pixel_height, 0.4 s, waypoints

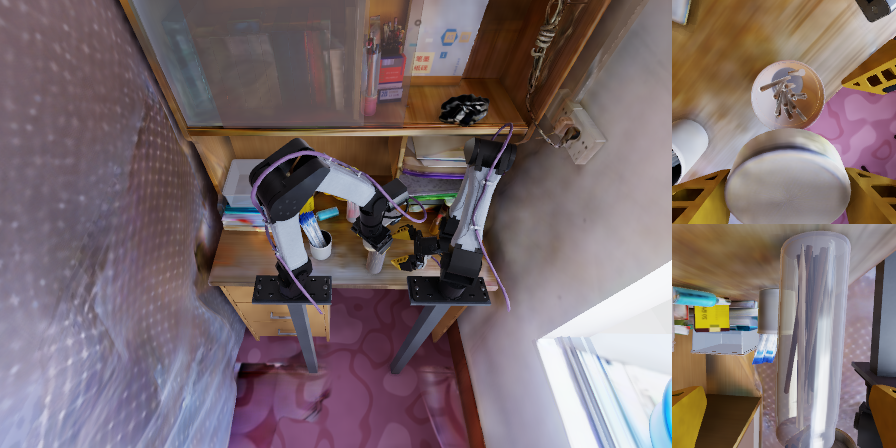R 194 862 547, -93 36 13, -13 2 -99, 89. L 106 768 513, 12 99 11, 68 0 -73, 56. Camera 965, 0 80 60, 100 0 0

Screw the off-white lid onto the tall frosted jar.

R395249106498500501501 L373240198502500498493
